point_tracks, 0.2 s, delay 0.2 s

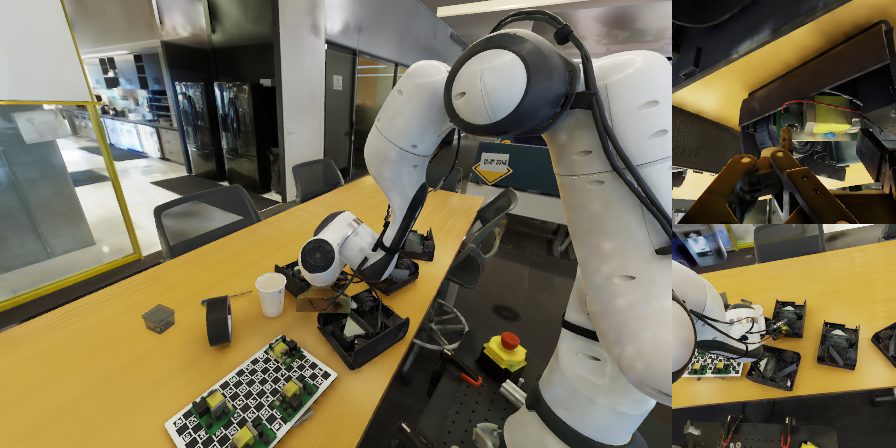R -37 178 855, 0 35 94, -100 -4 1, 49. Camera 603, 4 -91 -42
0: (322.6, 274.0, 0.742)
1: (335.1, 281.0, 0.854)
2: (313.2, 280.2, 0.855)

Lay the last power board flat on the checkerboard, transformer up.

0: (321.2, 275.3, 0.754)
1: (333.5, 282.0, 0.867)
2: (312.1, 281.0, 0.867)
